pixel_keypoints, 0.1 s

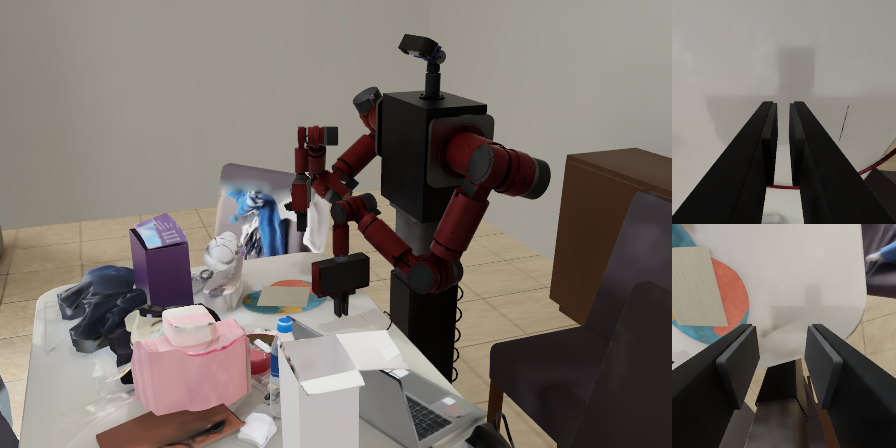R -104 4 2049, 0 97 26, 5 -26 96, 34. L 14 230 1773, 1 94 34, 88 -17 44, 8. Camera 856, 0 -94 -34

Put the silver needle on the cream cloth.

R466445500466504502467500498 L518566505522625504514628506
